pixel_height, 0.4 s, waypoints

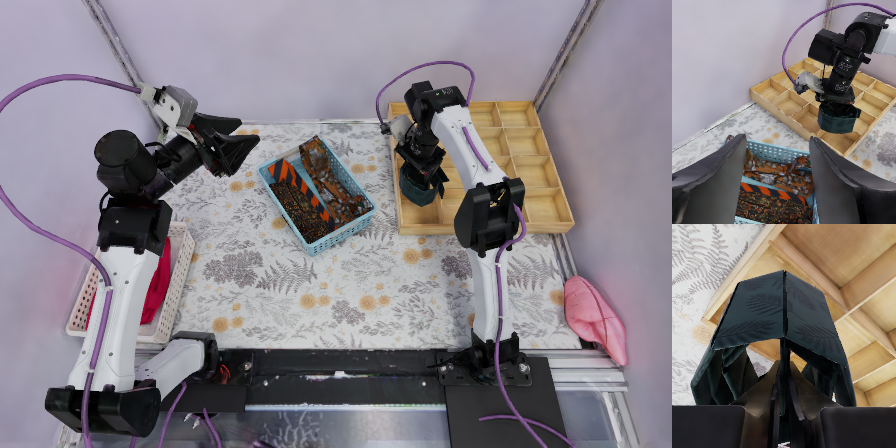R 198 816 597, -8 99 11, 73 -2 68, 4. L -168 509 477, 71 -8 70, 70 -1 -71, 47. Camera 960, -2 87 50, 100 2 0

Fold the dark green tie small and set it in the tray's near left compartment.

R426186127491505495496 L243130451500500500499
